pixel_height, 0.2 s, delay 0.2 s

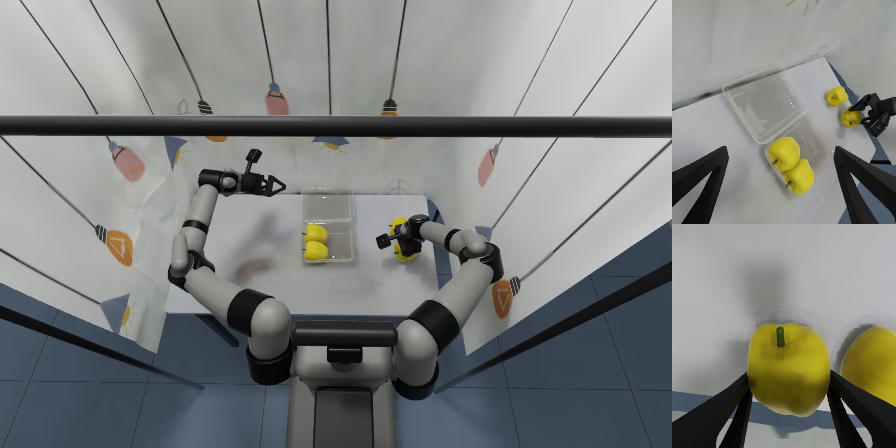R 237 1190 599, 4 100 0, -22 1 98, 60. L -214 996 735, 72 60 35, 69 -52 -51, 88. Camera 1252, -1 86 51, 100 1 0

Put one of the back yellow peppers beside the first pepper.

R404247056502499501514 L275185256500500500501
